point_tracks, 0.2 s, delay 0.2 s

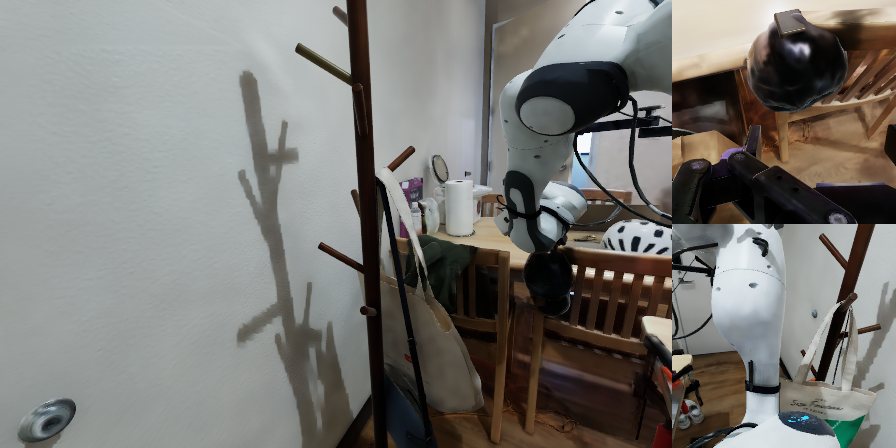R 657 69 918, 59 54 60, 64 14 -75, 88. Camera 502, -10 -97 -24
0: (532.4, 225.3, 0.846)
1: (519.9, 242.2, 0.959)
2: (559.3, 248.6, 0.877)

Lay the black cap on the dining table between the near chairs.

0: (529.1, 224.5, 0.881)
1: (520.4, 238.1, 0.995)
2: (558.6, 241.5, 0.912)
